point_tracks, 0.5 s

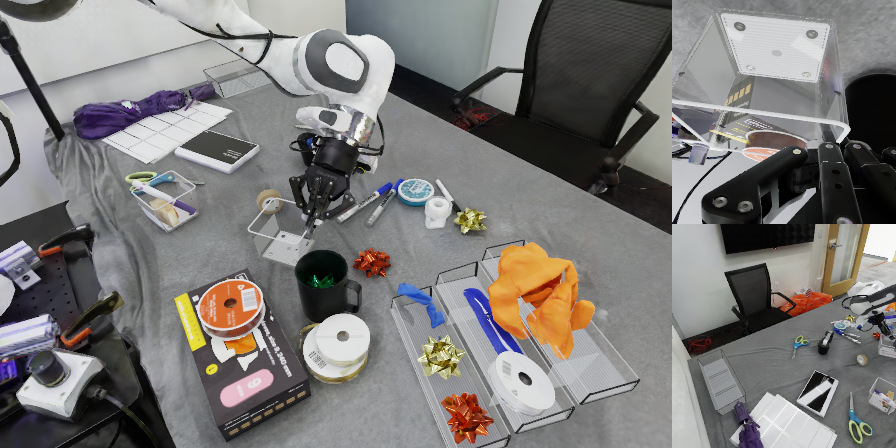R -48 12 752, -35 94 -1, 91 34 -23, 3. Camera 609, -5 -74 -67
0: (332.5, 167.0, 0.753)
1: (302.6, 228.8, 0.755)
2: (314.2, 233.3, 0.749)

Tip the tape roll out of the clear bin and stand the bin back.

0: (336.6, 178.7, 0.771)
1: (309.0, 239.8, 0.772)
2: (319.3, 243.6, 0.767)
